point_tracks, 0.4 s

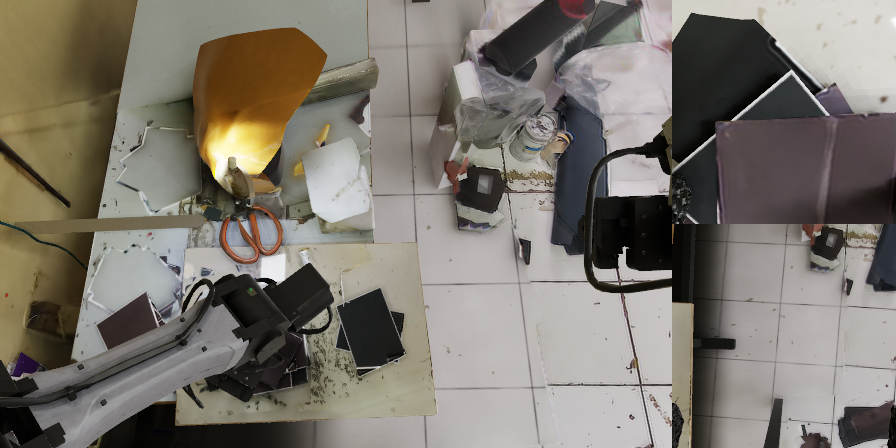R 309 3 537, -4 -6 100, 100 -4 4, 94. L -124 183 752, -17 32 93, 46 -81 36, 94. Camera 799, 0 -40 -92
0: (720.2, 236.3, 0.417)
1: (576.6, 228.5, 0.535)
2: (682.0, 224.3, 0.539)
10: (253.7, 338.9, 0.640)
11: (271.4, 314.1, 0.772)
12: (231.8, 383.6, 0.731)

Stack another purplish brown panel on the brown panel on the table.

0: (720.4, 236.4, 0.417)
1: (576.6, 228.6, 0.534)
2: (682.0, 224.4, 0.539)
10: (256.0, 335.7, 0.638)
11: (274.1, 308.5, 0.770)
12: (235.1, 378.6, 0.732)
